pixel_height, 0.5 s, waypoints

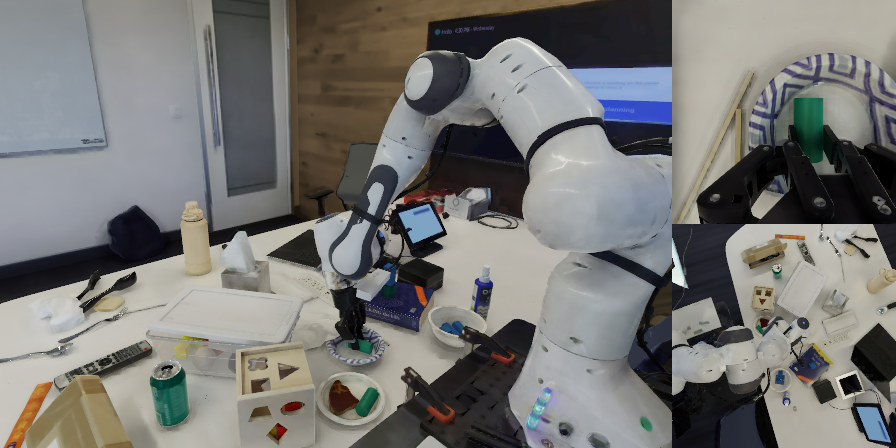R 73 636 848, 26 96 -14, -45 0 -89, 29. Camera 661, 1 34 94, 100 -2 0

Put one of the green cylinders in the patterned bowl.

R357342025500500500512
